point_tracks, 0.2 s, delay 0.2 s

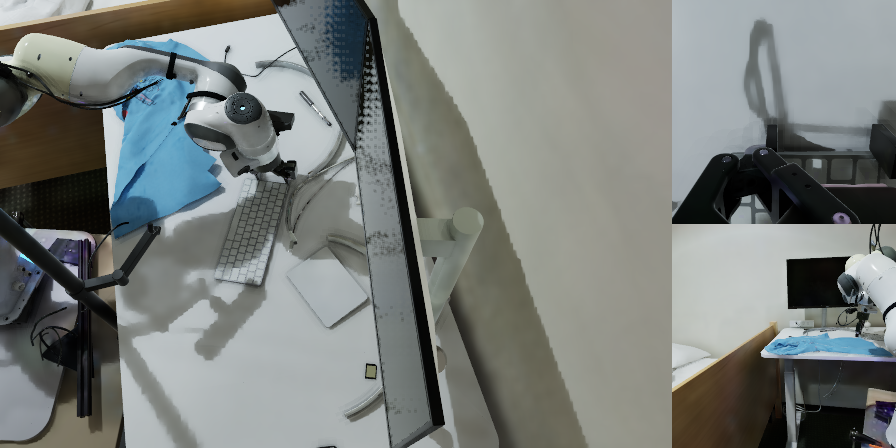R -159 -117 1357, 6 31 95, 98 14 -11, 70. Camera 1156, -1 -46 -89
0: (264.5, 157.6, 1.243)
1: (256.2, 175.5, 1.362)
2: (290.8, 180.3, 1.352)

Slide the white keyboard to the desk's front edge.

0: (259.2, 165.8, 1.230)
1: (250.0, 183.1, 1.348)
2: (285.3, 187.0, 1.341)
